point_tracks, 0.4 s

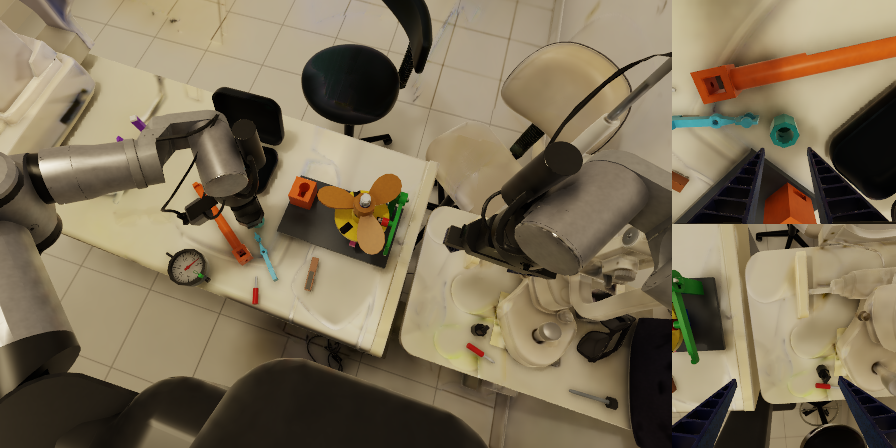R 258 61 603, 6 20 98, 94 33 -13, 102. L -193 -26 784, -8 32 95, -44 -86 25, 45. Camera 786, 0 -33 -94
0: (511.7, 250.0, 0.486)
1: (447.9, 246.8, 0.611)
2: (516.2, 270.4, 0.596)
10: (242.9, 191.4, 0.670)
11: (247.1, 200.7, 0.792)
12: (257.7, 224.8, 0.776)

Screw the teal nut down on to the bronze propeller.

0: (511.6, 249.9, 0.486)
1: (447.5, 246.7, 0.611)
2: (516.4, 270.5, 0.596)
10: (238.9, 189.6, 0.669)
11: (243.0, 202.0, 0.790)
12: (260.5, 222.3, 0.774)
